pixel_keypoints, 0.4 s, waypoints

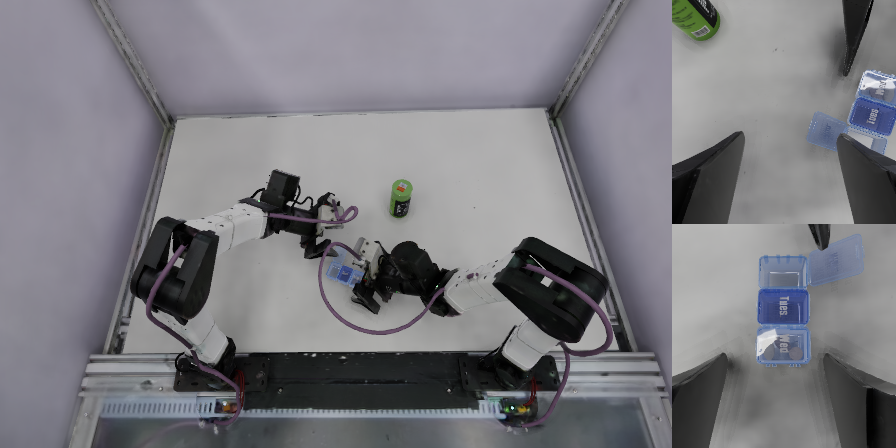R 58 139 995, -77 -1 64, 39 -80 46, 78. L 2 31 1002, 87 23 44, -6 93 -37, 76. Camera 955, -4 -49 -87

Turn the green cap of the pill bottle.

R576561434522587444540529449 L439486457490529458489465454
